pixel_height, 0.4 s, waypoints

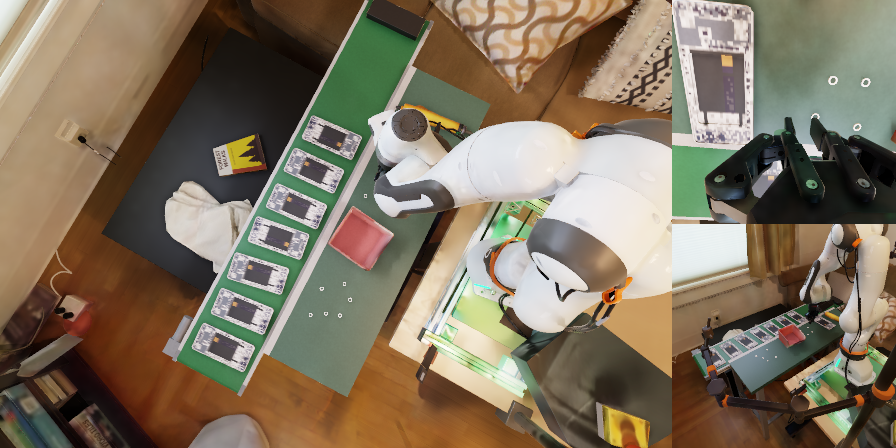R 135 1073 265, -1 100 0, -39 0 -92, 27. Camera 1407, 0 100 10, 100 0 0

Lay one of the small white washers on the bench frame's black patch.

R379176319500502499499
